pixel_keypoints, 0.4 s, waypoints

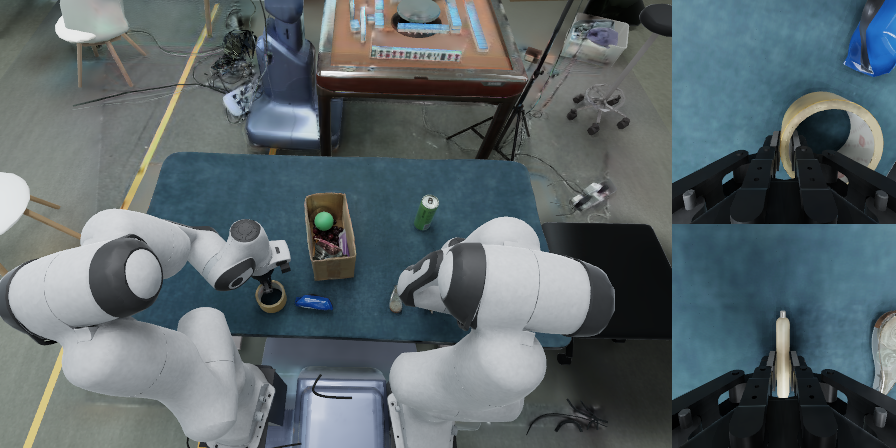R 298 225 1157, -1 51 86, -100 -2 1, 12. L -214 182 1153, 0 51 86, 32 81 -48, 10. Camera 1136, 0 -51 -86

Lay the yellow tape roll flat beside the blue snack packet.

R604586500599608500591607500 L425564499433592501431583497
